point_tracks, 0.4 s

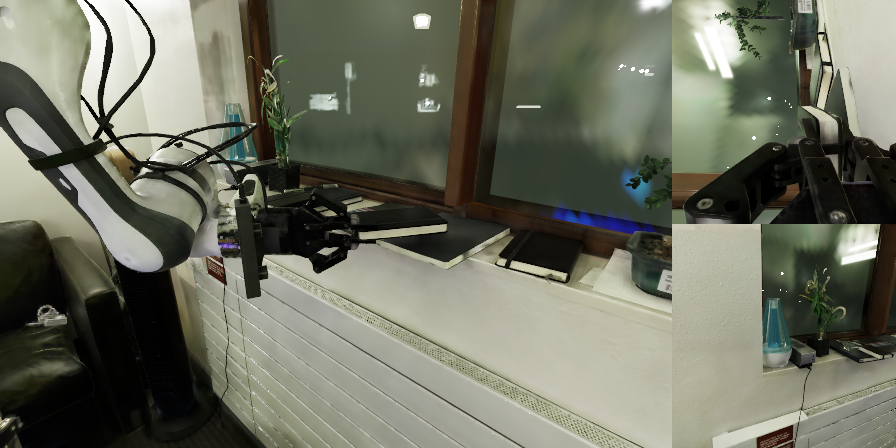R 48 12 548, 100 1 -8, 2 94 35, 18. Camera 250, -2 -94 -34
0: (289.7, 231.4, 0.557)
1: (368.0, 220.4, 0.541)
2: (367.8, 243.6, 0.554)

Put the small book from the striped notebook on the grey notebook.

0: (321.8, 243.6, 0.549)
1: (402.1, 238.8, 0.536)
2: (401.4, 251.4, 0.543)
